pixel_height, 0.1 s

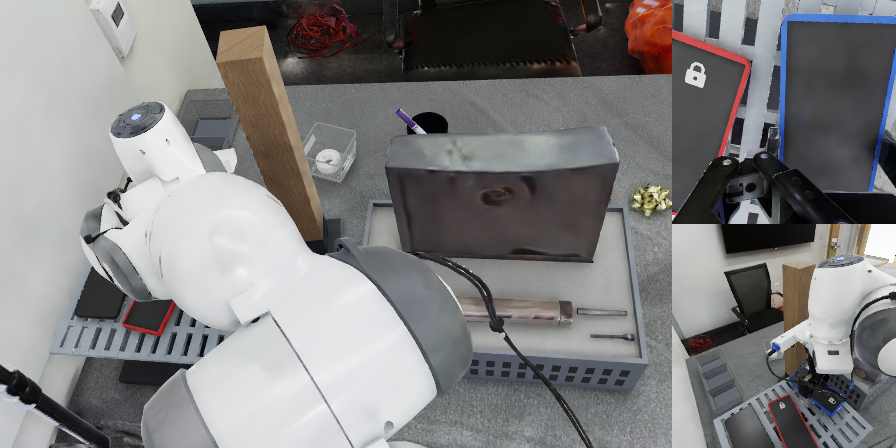R -315 835 520, 0 100 0, 100 0 2, 71. Camera 1066, -13 81 57, 99 16 0

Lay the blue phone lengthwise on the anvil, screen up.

R224266242499500499484
